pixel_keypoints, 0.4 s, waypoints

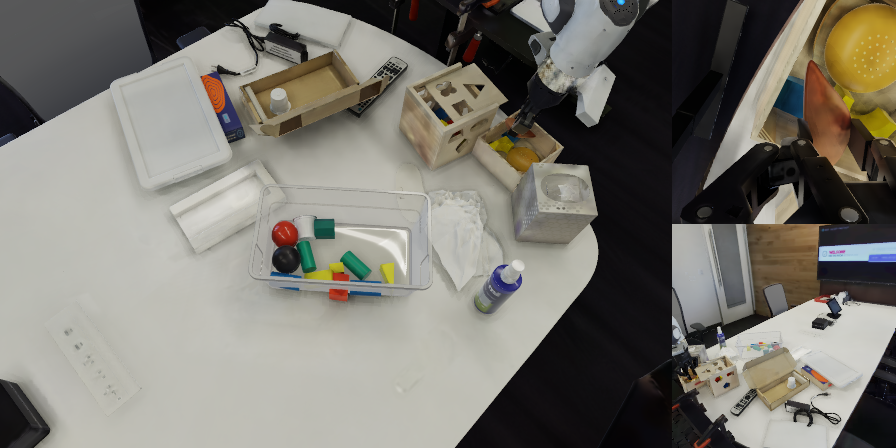R 398 -216 1087, -12 38 92, -49 78 -39, 33. Camera 941, 0 -46 -89

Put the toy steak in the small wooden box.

R709304499686342501677375493
